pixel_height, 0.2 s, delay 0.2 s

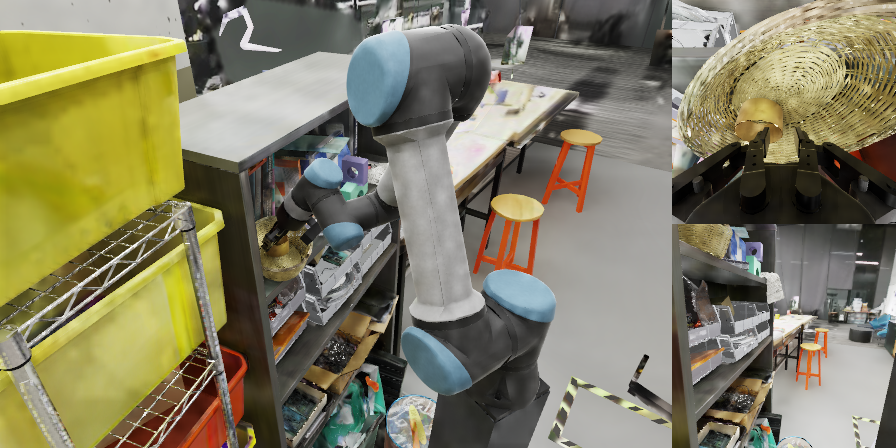R -167 666 943, -50 82 28, -49 0 -87, 32. Camera 721, 0 54 84, 100 0 0

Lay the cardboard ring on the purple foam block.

R271243048500500500499
